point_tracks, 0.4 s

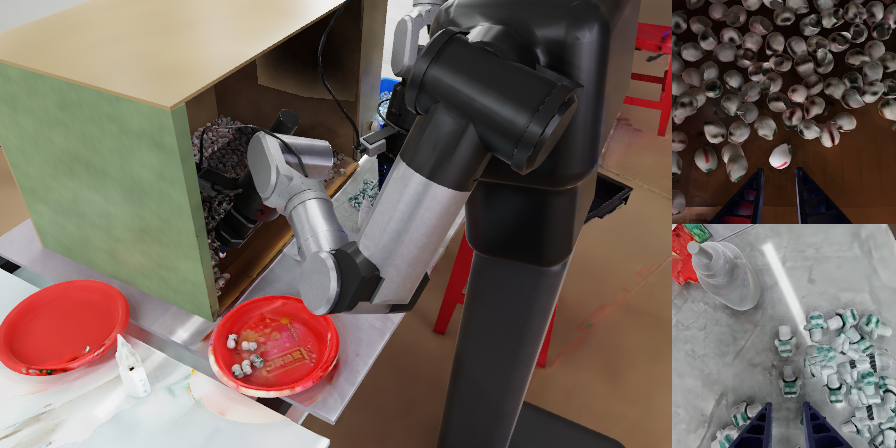R 105 -66 1240, -27 87 42, -60 -49 64, 20. L -207 41 1089, -51 49 71, 44 -56 70, 21. Camera 747, 0 -79 -62
0: (402.6, 141.2, 1.190)
1: (391.0, 197.4, 1.227)
2: (378.9, 188.9, 1.253)
10: (252.2, 214.2, 1.004)
11: (232.1, 239.7, 1.103)
12: (219.7, 252.5, 1.074)

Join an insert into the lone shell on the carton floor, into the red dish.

0: (401.7, 143.9, 1.193)
1: (389.9, 199.8, 1.231)
2: (378.0, 191.3, 1.256)
10: (251.4, 216.3, 1.009)
11: (231.2, 241.6, 1.108)
12: (219.2, 254.0, 1.080)
